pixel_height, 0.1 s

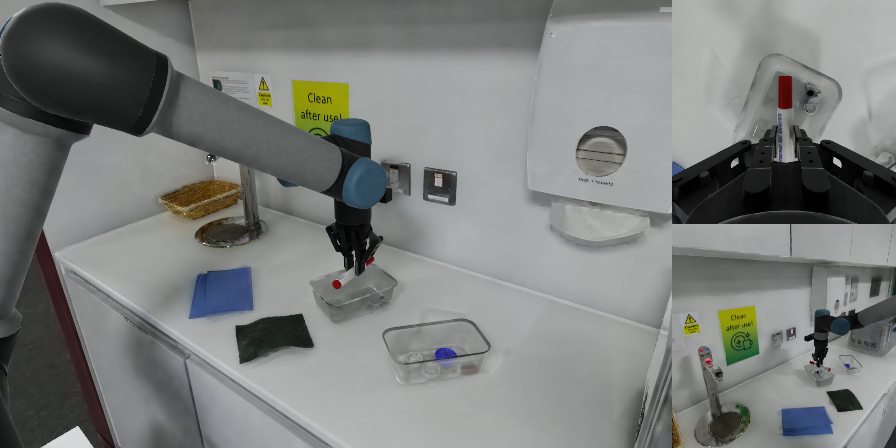R 24 471 833, 1 100 0, 80 -1 -60, 17. Camera 573, -1 41 91, 100 3 0

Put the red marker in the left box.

R354266098499499501483
